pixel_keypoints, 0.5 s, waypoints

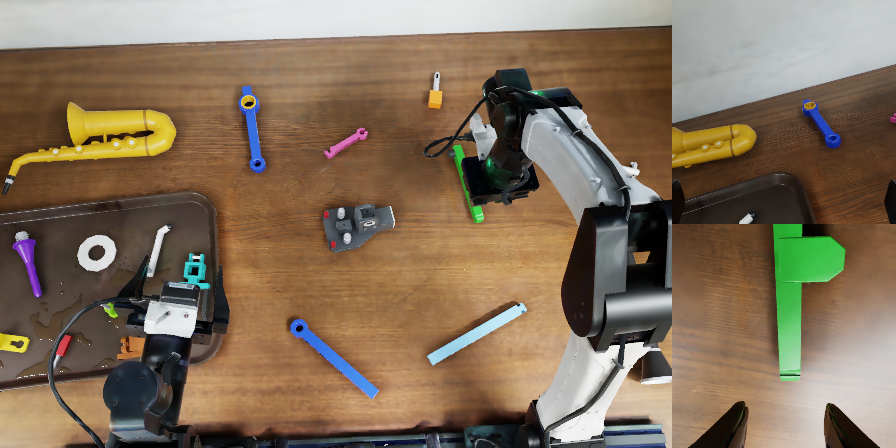R 240 -41 893, 0 38 92, 99 -15 6, 37. L -203 62 735, 6 -90 44, 97 15 17, 93. Camera 890, 0 -36 -93

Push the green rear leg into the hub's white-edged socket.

R665399508631459506662451506 L331705500
